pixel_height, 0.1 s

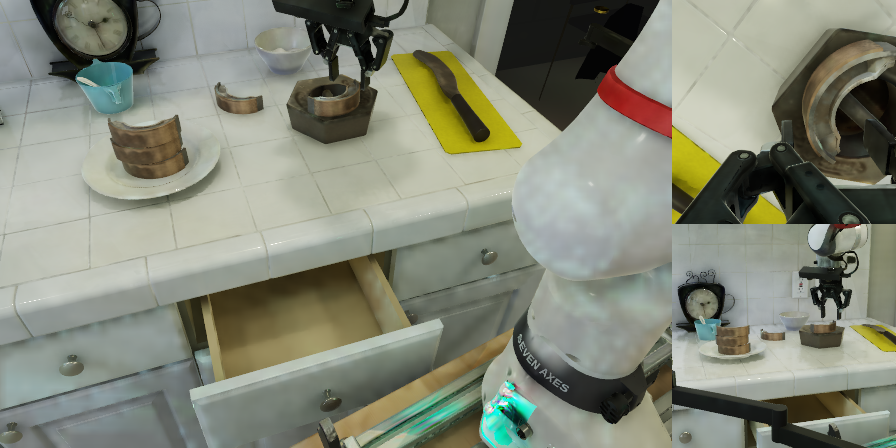R 27 399 773, 6 99 11, -87 0 49, 55. Camera 714, 1 69 73, 100 -1 0

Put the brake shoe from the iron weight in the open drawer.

R350094288497498499501
